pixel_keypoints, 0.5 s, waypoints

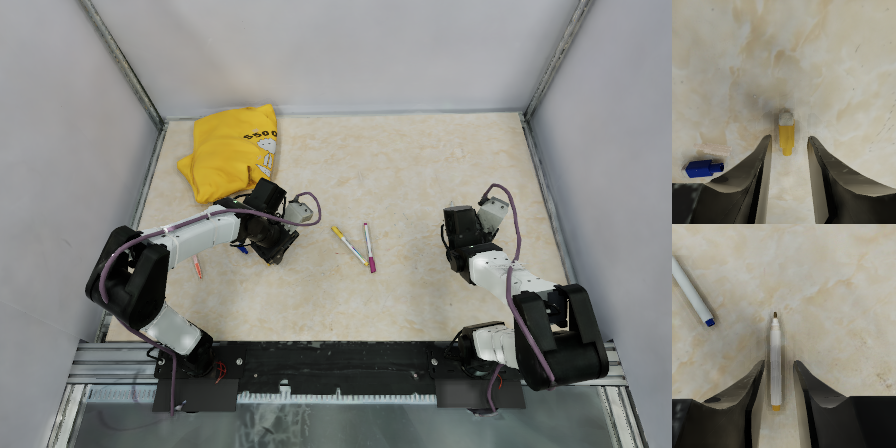R 334 53 996, 49 -20 84, 80 48 -36, 22. L -151 76 1016, 29 28 92, 66 64 -40, 27. Camera 941, -5 -50 -86

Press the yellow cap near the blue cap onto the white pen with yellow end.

R621559519623531519641546518 L418534518448561514435539517
